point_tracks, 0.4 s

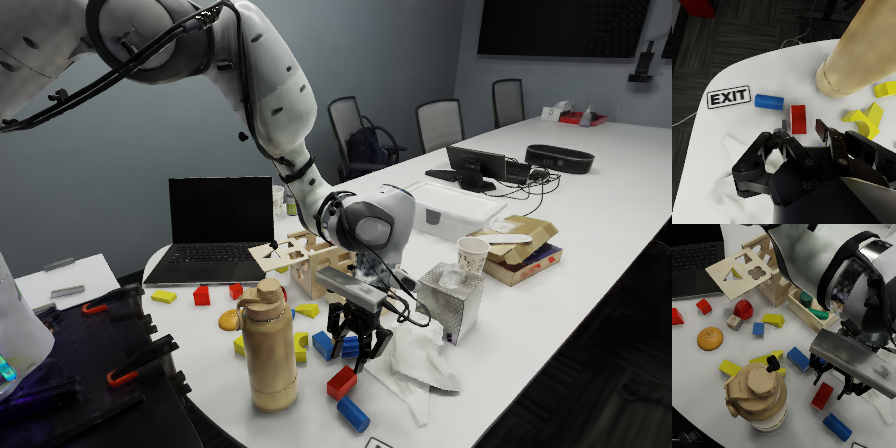R 21 268 733, -28 95 11, -75 -29 60, 54. Camera 630, -1 -90 -44
0: (364.6, 303.8, 0.720)
1: (361.9, 370.9, 0.711)
2: (333.0, 351.7, 0.755)

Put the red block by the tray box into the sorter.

0: (361.2, 321.3, 0.727)
1: (359.6, 387.5, 0.720)
2: (330.9, 367.8, 0.764)
